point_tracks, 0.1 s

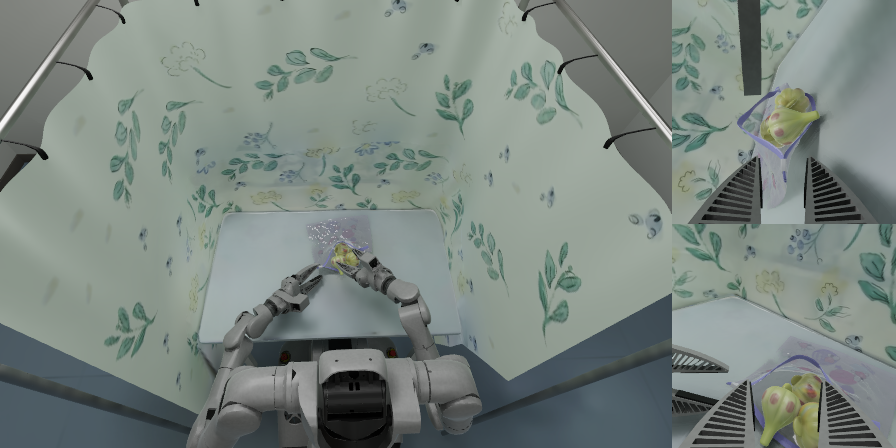R 41 128 1368, -55 -29 78, 75 -58 32, 70. L -72 184 1405, 61 -43 66, 18 89 42, 47. Camera 1321, 1 -57 -82
0: (366.5, 270.6, 1.274)
1: (337.8, 265.4, 1.354)
2: (355.7, 250.8, 1.382)
10: (296.0, 288.9, 1.326)
11: (319.0, 279.0, 1.419)
12: (315.6, 264.4, 1.391)

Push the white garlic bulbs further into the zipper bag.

0: (373.0, 274.1, 1.245)
1: (340.8, 266.8, 1.315)
2: (362.7, 251.4, 1.352)
10: (295.0, 292.9, 1.288)
11: (317.3, 281.1, 1.385)
12: (313.0, 266.3, 1.355)
